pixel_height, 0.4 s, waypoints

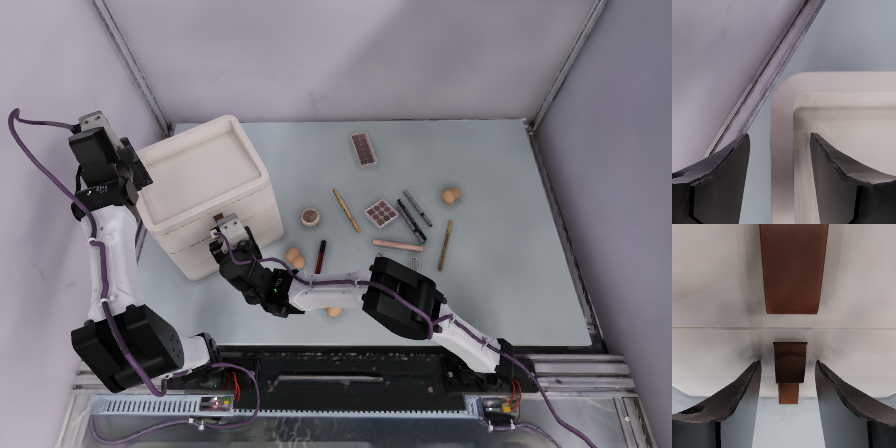R -264 829 451, -50 18 85, 86 1 51, 40. L -462 679 530, -43 51 74, 87 0 50, 44. Camera 949, -2 86 51, 100 2 0

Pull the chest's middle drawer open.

R231241122500500500499 L126177270500500500501
